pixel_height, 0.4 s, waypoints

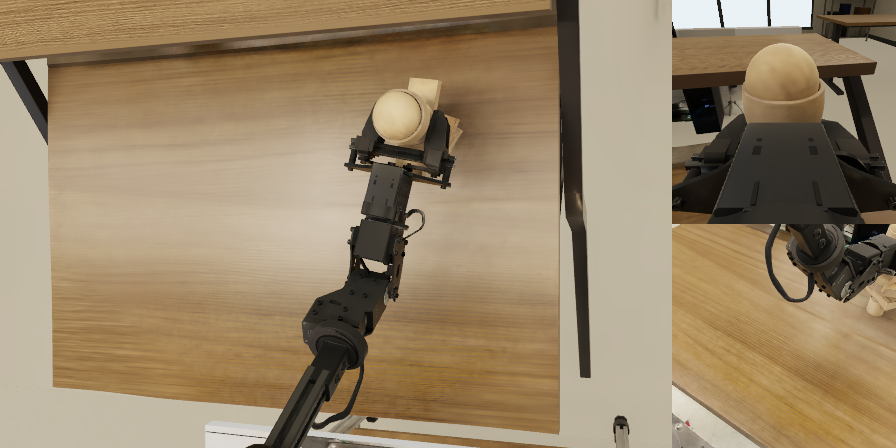R -170 693 77, 20 14 97, 98 0 -20, 43. Camera 807, -33 94 -3, 94 33 0

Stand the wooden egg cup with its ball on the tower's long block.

R410120108500500500493
